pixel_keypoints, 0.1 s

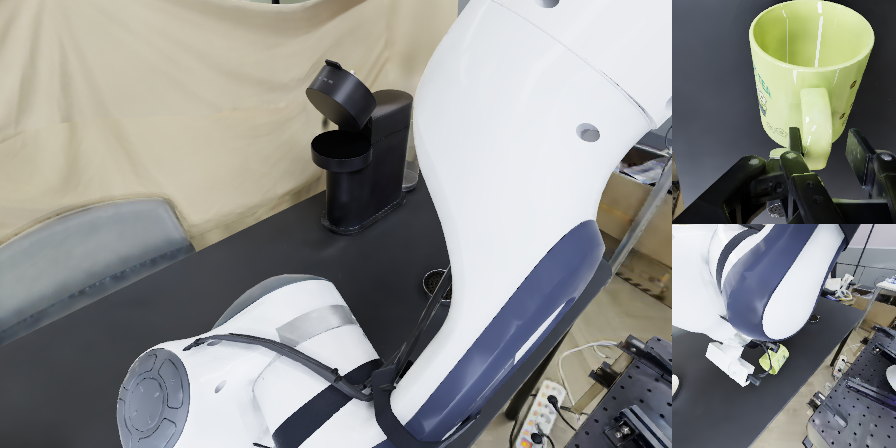R -19 260 557, 29 42 86, -80 -38 46, 33. Camera 663, 0 -78 -63

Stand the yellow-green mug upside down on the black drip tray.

R471739522507798497474762501
